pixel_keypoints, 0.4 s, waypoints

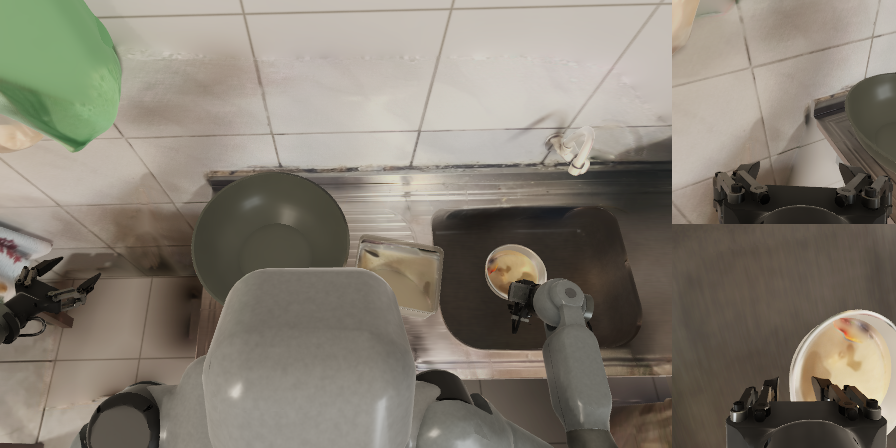R 469 198 1266, 4 14 99, 21 -97 13, 39. L -518 87 956, 28 -45 85, 93 36 -12, 89. Camera 1293, 2 -40 -92

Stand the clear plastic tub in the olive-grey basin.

R692594386672616396676575398
